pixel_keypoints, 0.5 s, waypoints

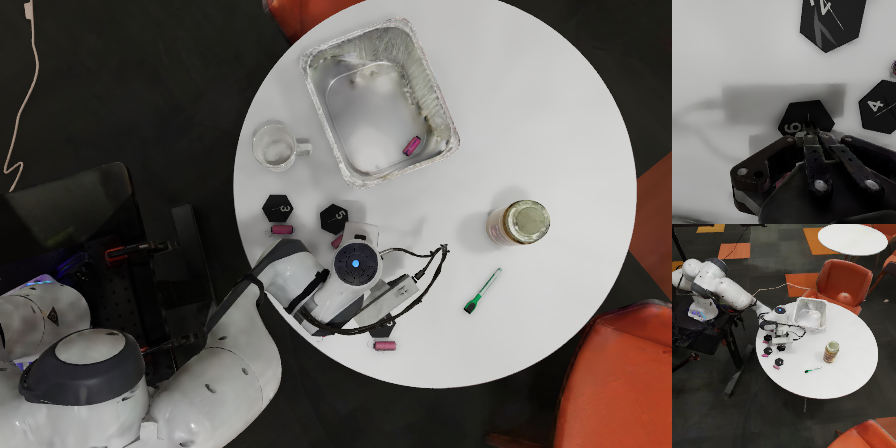R 42 108 1181, 3 14 99, -81 59 -5, 1. Camera 1207, 0 -9 -100

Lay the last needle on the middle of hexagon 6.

R519569500526566500512581500
